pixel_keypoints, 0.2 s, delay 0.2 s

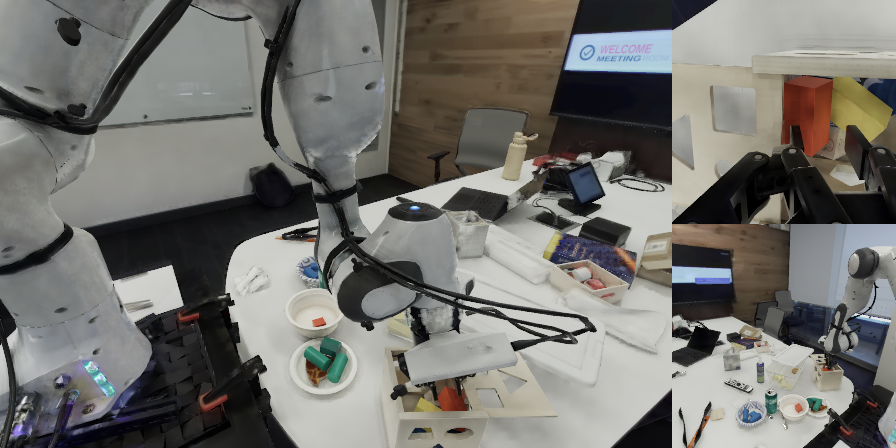R 189 284 560, 26 88 39, -97 24 9, 36. Camera 636, 0 -89 -46

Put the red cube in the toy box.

R578604498607681500567693499
